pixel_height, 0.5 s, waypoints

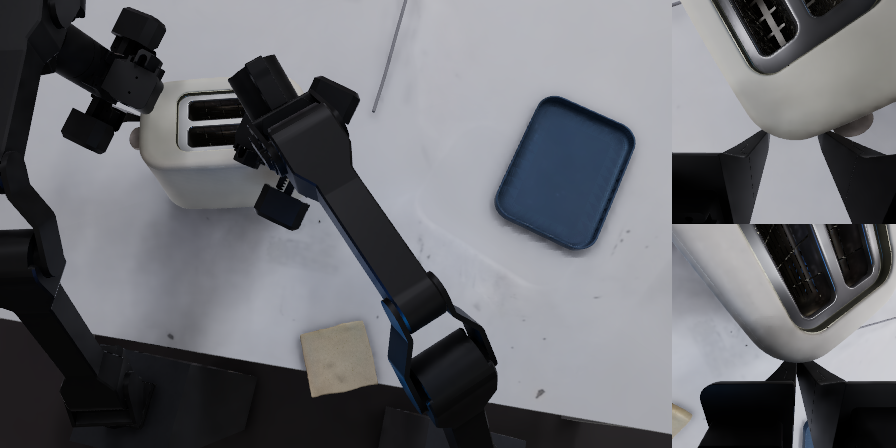R -33 746 308, 2 93 36, 43 -33 84, 0. L -267 746 392, 27 96 10, -44 21 -87, 44. Camera 917, 0 96 27, 100 0 0

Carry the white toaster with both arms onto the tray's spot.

R324155175501486503500 L164117172500488497499
